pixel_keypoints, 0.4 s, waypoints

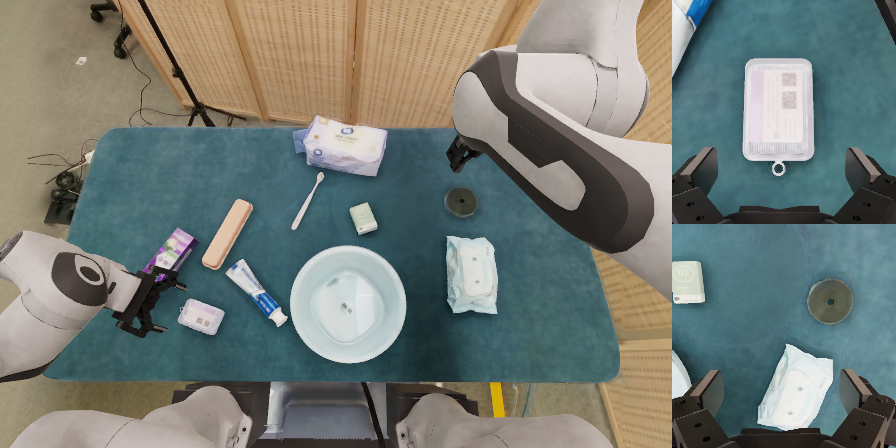R 262 -118 633, 0 37 93, 95 -29 11, 78. L -370 191 772, 39 46 79, -33 88 -35, 85. Camera 858, 0 -37 -93

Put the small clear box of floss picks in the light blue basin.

R669343499616417499663397499 L311607559342661555363598551
